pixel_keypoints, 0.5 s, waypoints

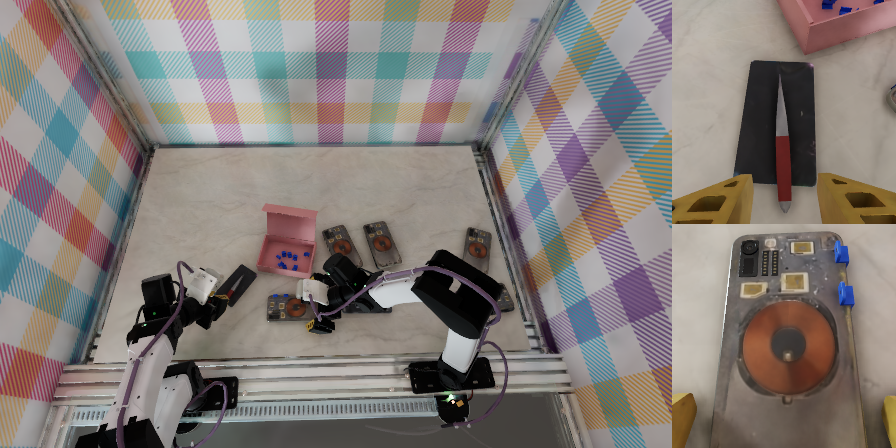R -68 220 977, -71 38 59, -2 -85 52, 92. L -301 182 931, 33 -15 93, 87 43 -24, 31. Camera 965, 2 -52 -86

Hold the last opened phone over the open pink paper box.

R508605489473643499474602478 L348633499391615499373599501
